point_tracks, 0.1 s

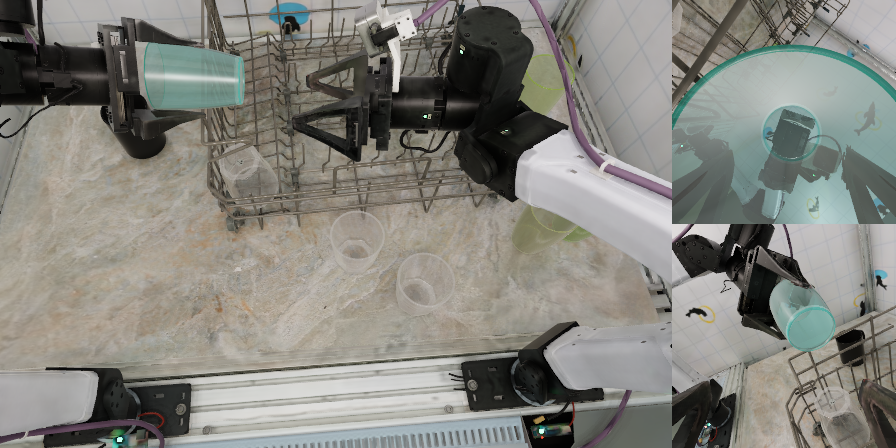R -29 -139 484, -100 -5 8, 10 -68 73, 96. L -162 -163 489, 86 -13 50, 9 -91 -40, 71. Camera 686, 0 -44 -90
0: (418.6, 103.7, 0.474)
1: (302.8, 126.7, 0.441)
2: (317.2, 78.2, 0.526)
10: (70.5, 76.4, 0.430)
11: (191.7, 37.0, 0.471)
12: (195.0, 120.8, 0.507)

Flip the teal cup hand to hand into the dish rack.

0: (421.3, 102.8, 0.467)
1: (303.2, 120.5, 0.431)
2: (318.8, 72.4, 0.516)
10: (79.3, 81.0, 0.427)
11: (202.1, 48.5, 0.464)
12: (205.2, 118.4, 0.493)
